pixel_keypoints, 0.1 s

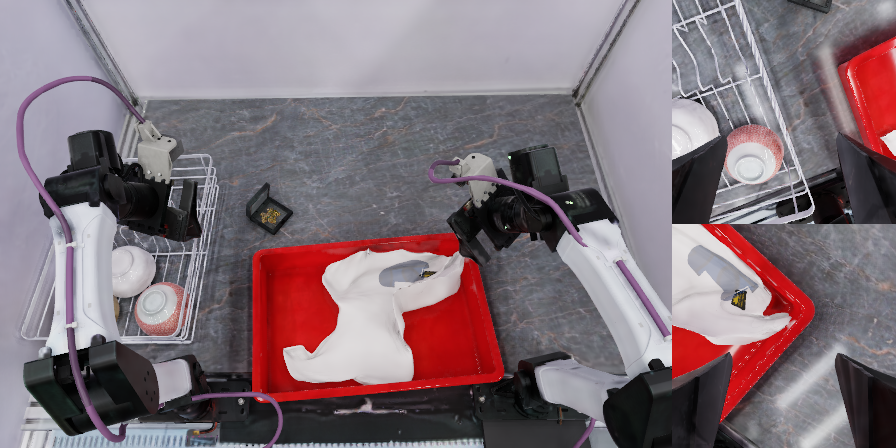R 252 16 874, -37 3 93, 69 -65 30, 85. L -282 -2 861, 31 -1 95, 93 23 -30, 85. Camera 957, -3 -48 -87

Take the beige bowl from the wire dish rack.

L274503492347531491302498494
